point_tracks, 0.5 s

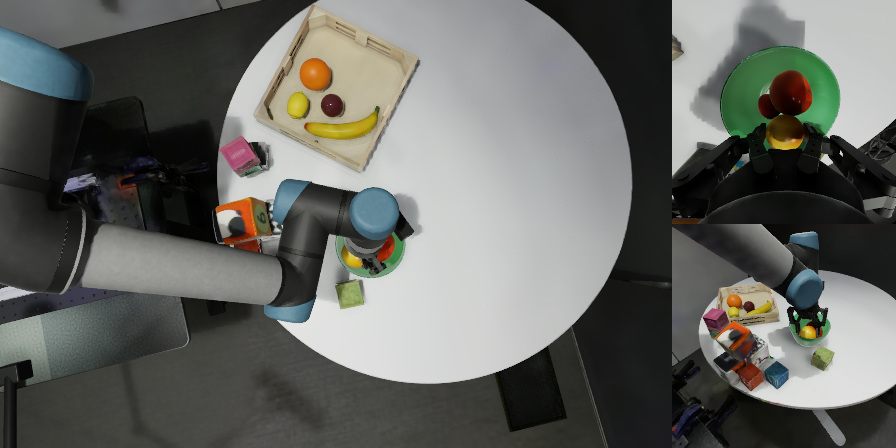R 48 60 910, -4 27 96, 55 81 -21, 57. Camera 990, 0 -8 -100
0: (364.0, 238.3, 0.795)
1: (348.3, 237.1, 0.918)
2: (368.3, 266.3, 0.902)

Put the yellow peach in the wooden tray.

0: (364.7, 237.3, 0.762)
1: (353.6, 243.9, 0.881)
2: (363.6, 258.5, 0.874)
